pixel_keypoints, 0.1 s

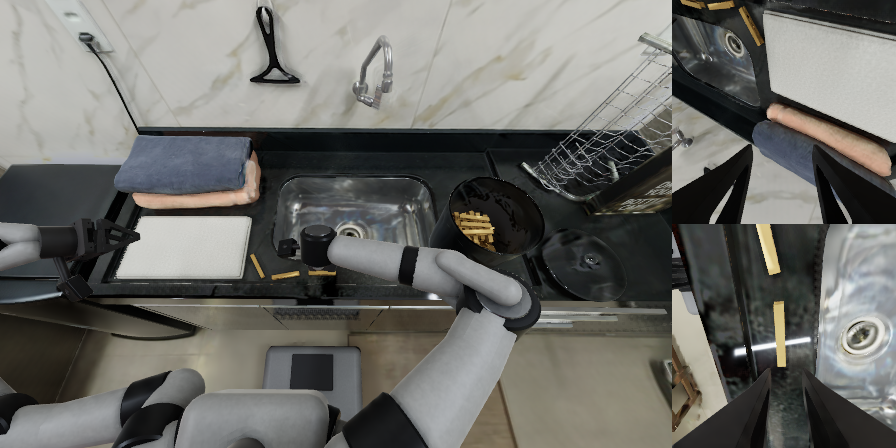R -31 106 713, -1 49 87, 4 -87 49, 26. L -448 33 567, 46 1 89, -86 24 44, 49. Base. Camera 749, 0 -48 -87

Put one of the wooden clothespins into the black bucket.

R487530500488572497489544503 L214527500284529502303518497 B503502500
